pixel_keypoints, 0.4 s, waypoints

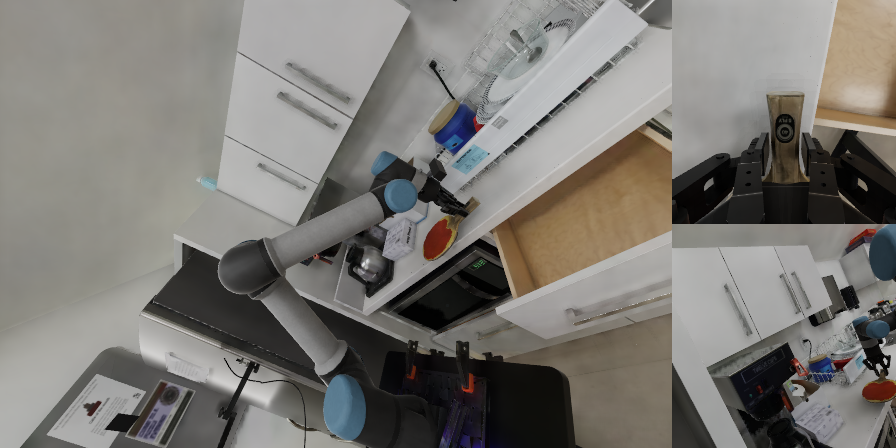R 383 -45 783, 88 45 15, -15 57 -80, 29. Camera 500, -88 -45 -15

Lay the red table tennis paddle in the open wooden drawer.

R601425379636454368638459396
